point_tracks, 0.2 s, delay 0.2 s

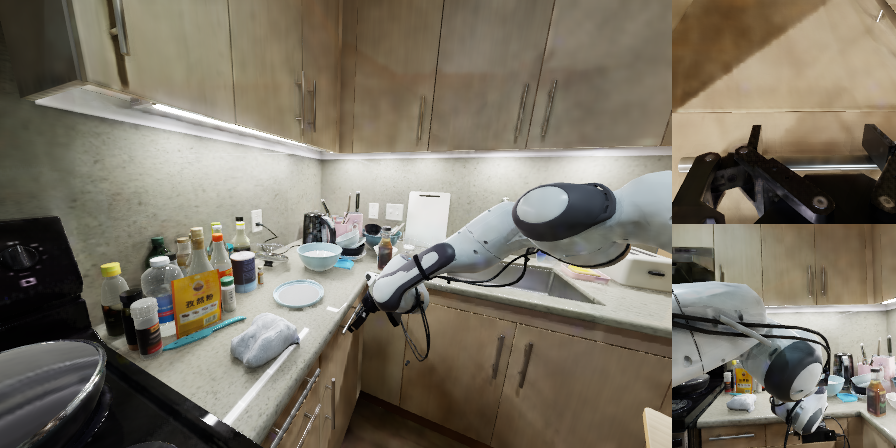R 68 382 824, -49 78 38, -41 18 -89, 87. Camera 434, 3 -98 -21
0: (370.9, 303.5, 0.778)
1: (358.0, 315.6, 0.872)
2: (348.6, 332.4, 0.776)

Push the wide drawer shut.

0: (370.0, 302.9, 0.782)
1: (357.0, 315.0, 0.876)
2: (347.4, 331.4, 0.780)
